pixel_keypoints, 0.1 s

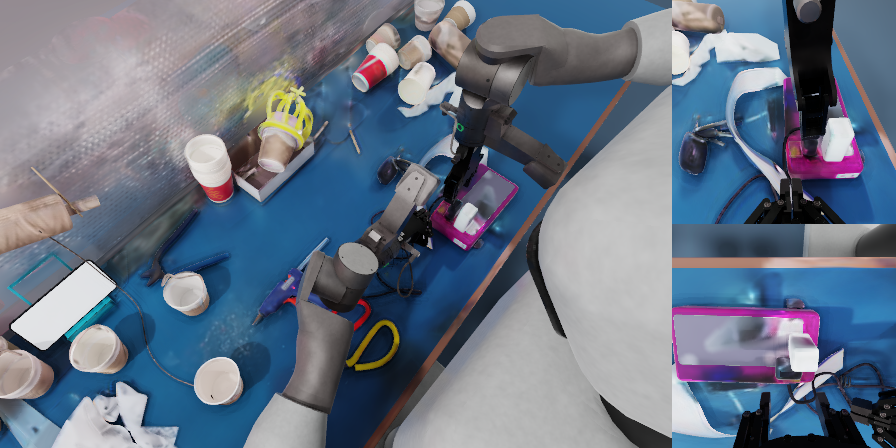R 224 -64 790, 6 53 84, -65 67 -37, 43. L 161 -17 791, 59 -33 73, 74 60 -32, 2. Camera 765, 1 -49 -87

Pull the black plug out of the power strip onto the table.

R633390518629441514613470516 L562517529596487527589480524
